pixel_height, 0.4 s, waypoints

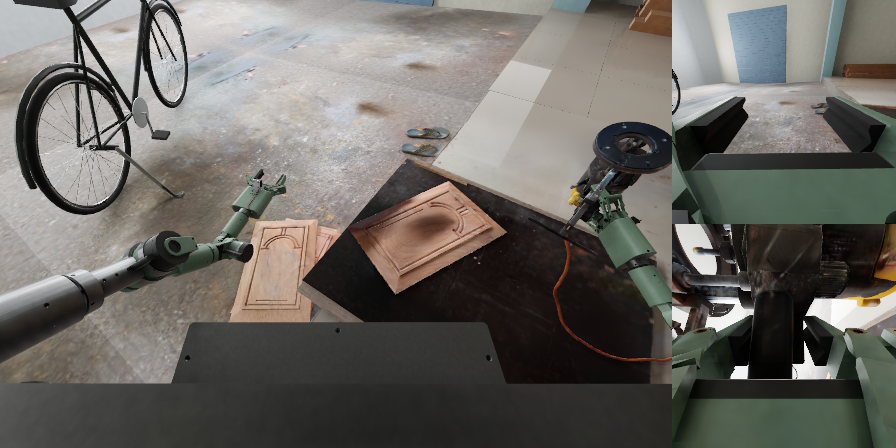R 685 565 543, -7 -12 99, 26 96 14, 43. L -227 703 785, 34 0 94, 94 0 -34, 75. Base. Camera 869, 0 79 62, 100 0 0

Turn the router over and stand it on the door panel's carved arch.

R590184331513495488457 L274174166 B500500500
